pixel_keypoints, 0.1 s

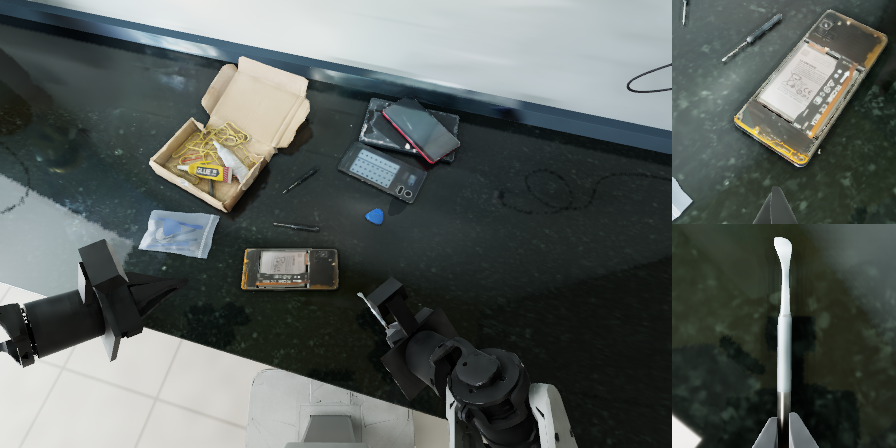R 88 168 482, -29 5 96, 78 -56 26, 5. L -209 80 415, 65 -18 74, 57 76 -32, 0. Camera 524, 0 -38 -93

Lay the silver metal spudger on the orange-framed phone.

R606706499554667502564655499 L228645500
